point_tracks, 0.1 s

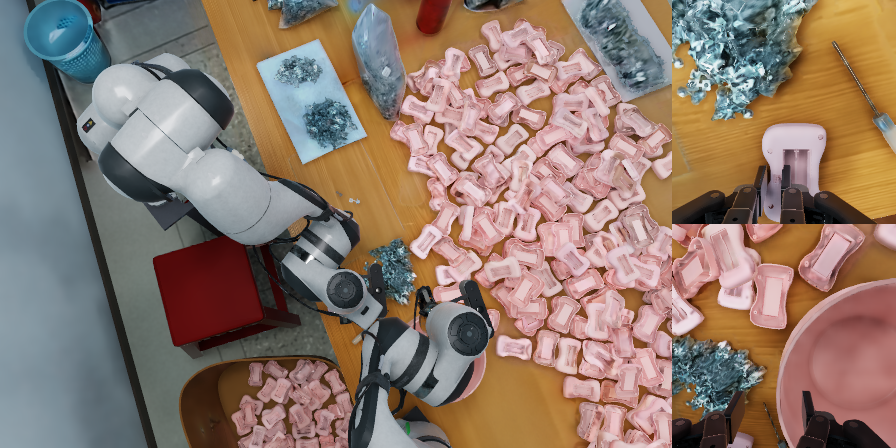R 205 207 1194, -2 9 100, 32 94 -8, 52. L 15 183 1313, 0 18 98, 11 98 -18, 16. Camera 1343, 0 -18 -98
0: (437.2, 320.4, 1.074)
1: (420.8, 300.3, 1.196)
2: (431.5, 330.5, 1.191)
10: (342.7, 295.1, 1.195)
11: (343.0, 304.4, 1.310)
12: (341.4, 290.0, 1.317)

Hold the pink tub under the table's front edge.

0: (436.2, 321.1, 1.100)
1: (419.8, 302.0, 1.223)
2: (430.6, 331.5, 1.217)
10: (342.8, 294.7, 1.197)
11: (342.6, 303.3, 1.313)
12: (341.1, 289.9, 1.318)
